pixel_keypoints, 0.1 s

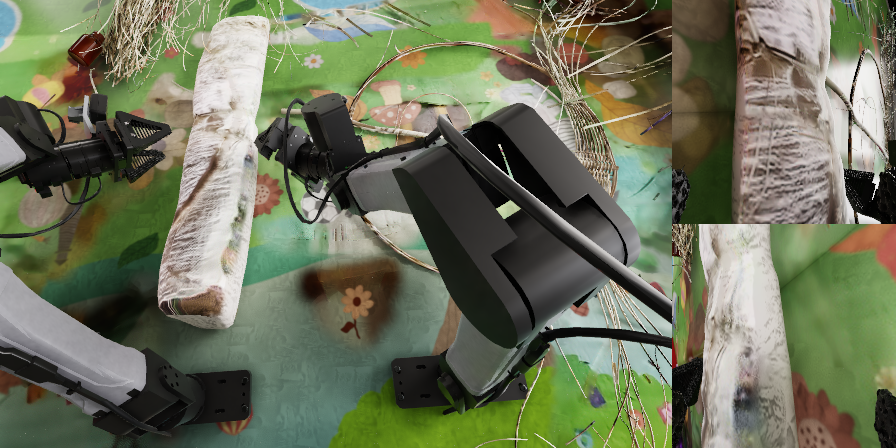R -106 -129 606, -68 -25 69, 58 39 72, 93. L -324 -148 601, 69 -36 63, 54 -31 -78, 94. Camera 579, -3 -36 -93

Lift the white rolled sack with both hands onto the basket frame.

R480399481411353461457404483 L253408512330358500327406505
